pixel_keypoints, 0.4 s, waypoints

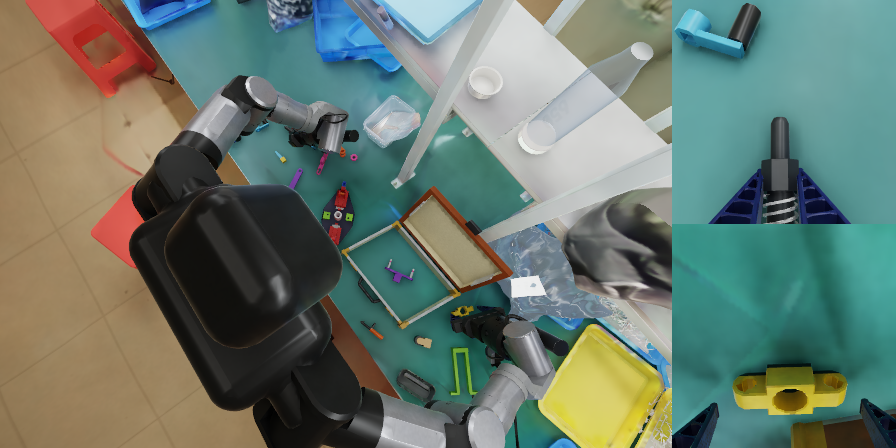R 401 273 974, -5 3 100, -96 26 -6, 87. L -154 -331 1133, -55 -26 79, 61 -77 18, 22. Camera 1044, 0 -23 -97

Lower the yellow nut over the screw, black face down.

R646647520644623517610639517 L474364500459360498456366502
